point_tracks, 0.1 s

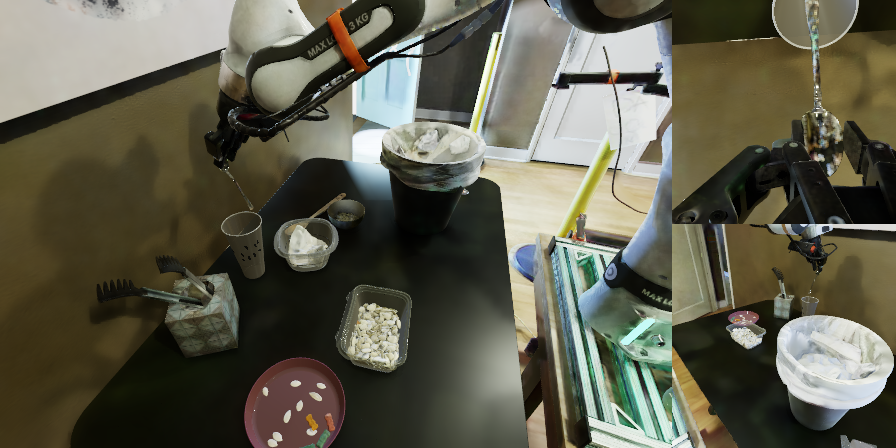R -242 -142 708, -42 59 68, -40 56 -73, 35. Camera 655, -3 -79 -61
0: (236.7, 113.2, 0.626)
1: (232.8, 153.6, 0.728)
2: (216.5, 164.0, 0.688)

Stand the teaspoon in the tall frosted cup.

0: (233.2, 123.0, 0.632)
1: (224.3, 164.2, 0.722)
2: (218.6, 168.3, 0.708)
